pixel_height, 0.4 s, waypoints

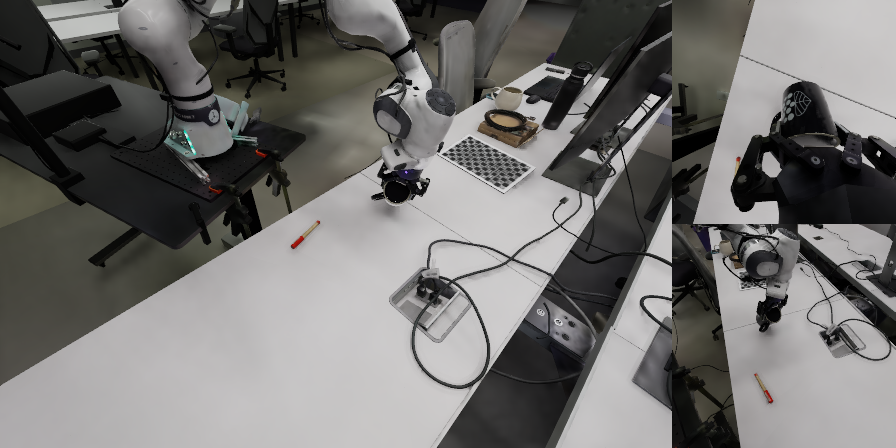R 187 592 683, -8 96 26, 89 19 -41, 83. Camera 681, 0 73 68, 100 0 0

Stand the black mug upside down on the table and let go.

R391186104455498510460
